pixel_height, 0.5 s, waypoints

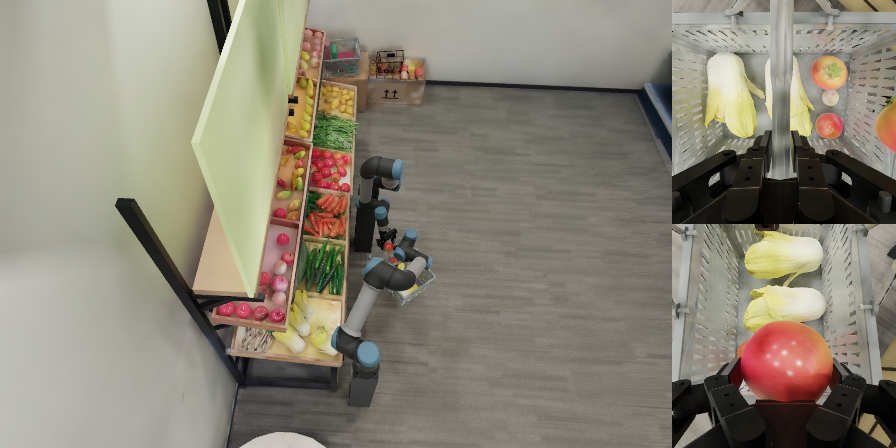R 365 2431 1490, 24 92 -31, -83 3 -56, 72. L 459 2403 1378, 0 100 0, -57 0 82, 17. Camera 2679, 1 83 57, 100 -1 0

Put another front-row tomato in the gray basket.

R391258091532488508460 L404259276500500500483
